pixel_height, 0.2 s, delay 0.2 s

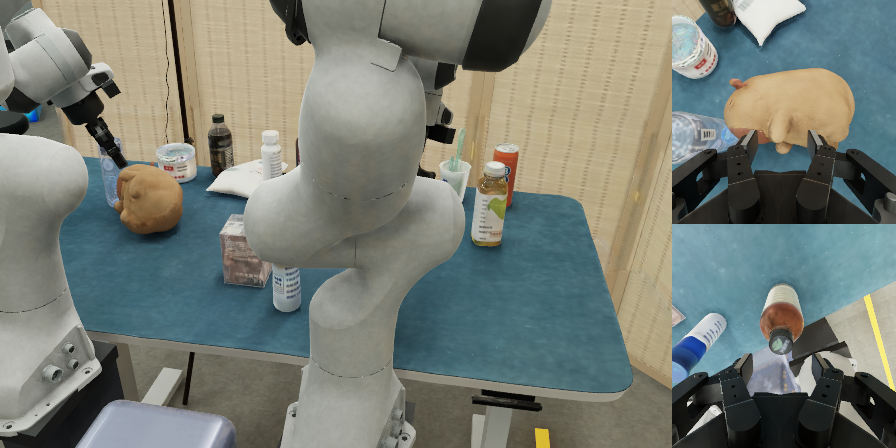R 74 484 893, -21 95 -23, 74 0 -67, 60. L -473 544 1271, 33 93 18, 49 -1 -87, 52. Camera 713, 0 49 87, 100 0 0

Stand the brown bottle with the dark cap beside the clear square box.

R382221219500500500501 L117157167500500500501
